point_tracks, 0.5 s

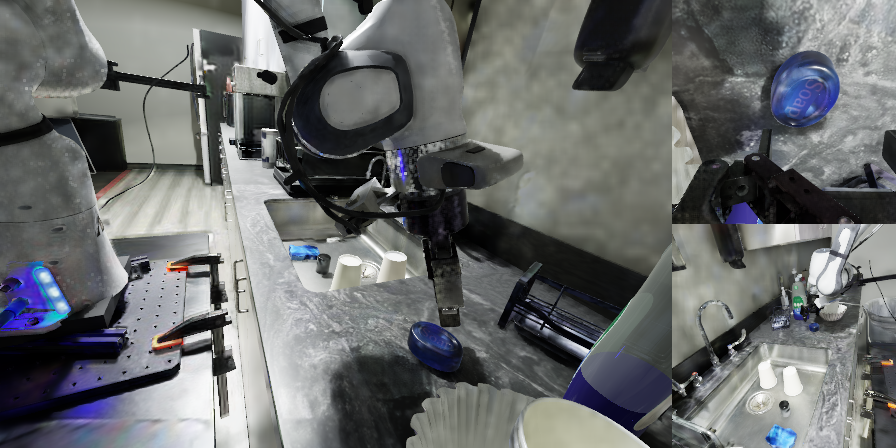R 148 108 365, 23 93 30, 21 -34 91, 80. Camera 299, 11 -92 -39
0: (434.8, 221.6, 0.329)
1: (451.9, 329.9, 0.319)
2: (439.8, 283.6, 0.411)

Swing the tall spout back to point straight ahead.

0: (454.1, 121.7, 0.338)
1: (460.5, 220.9, 0.350)
2: (440.2, 202.3, 0.420)
